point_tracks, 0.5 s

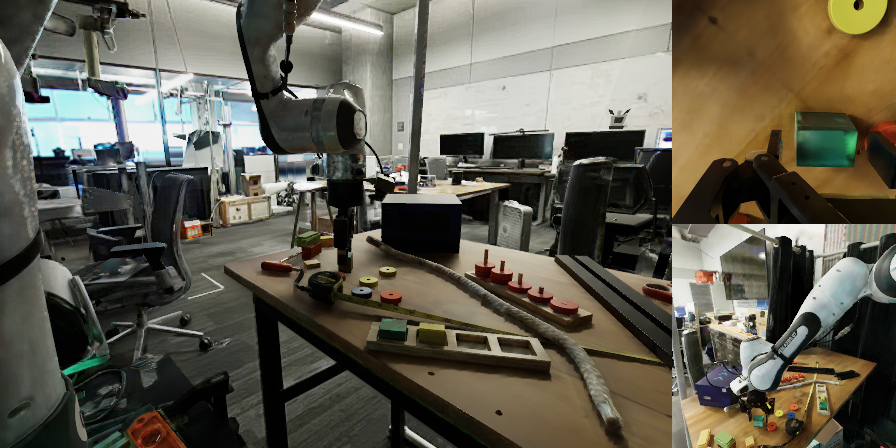R 20 72 755, 2 98 21, -15 21 -97, 60. Camera 259, -2 -98 -21
0: (344.4, 202.0, 0.730)
1: (347.4, 252.0, 0.794)
2: (343.0, 263.4, 0.717)

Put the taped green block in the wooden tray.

0: (344.4, 202.0, 0.730)
1: (346.1, 255.5, 0.768)
2: (344.5, 259.4, 0.742)
